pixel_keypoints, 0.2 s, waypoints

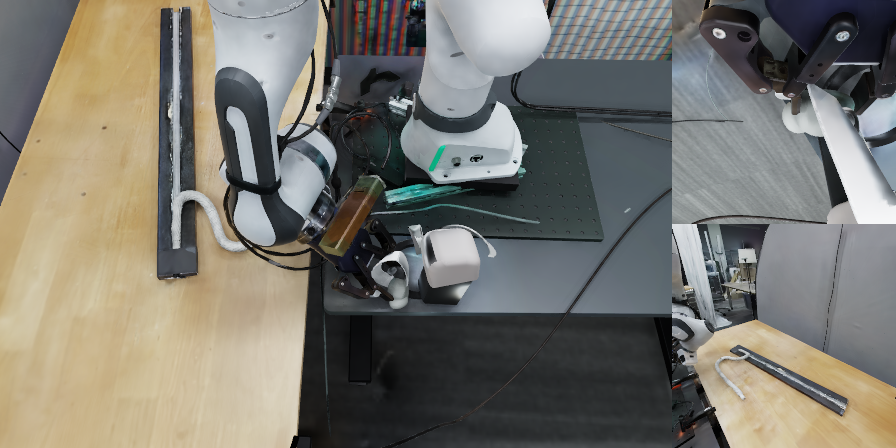R 97 99 872, 74 60 30, 47 -79 40, 49. Camera 867, 0 -45 -89

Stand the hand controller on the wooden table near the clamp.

R478496476529571485537549467
